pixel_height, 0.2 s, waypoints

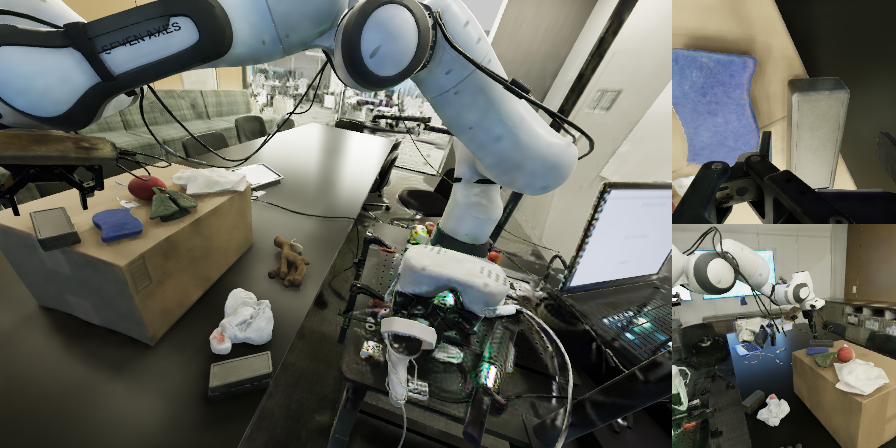R -489 284 391, -26 97 2, -64 -16 -75, 78. Camera 627, 8 52 85, 99 -15 0

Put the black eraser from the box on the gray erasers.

R054225313500500500501
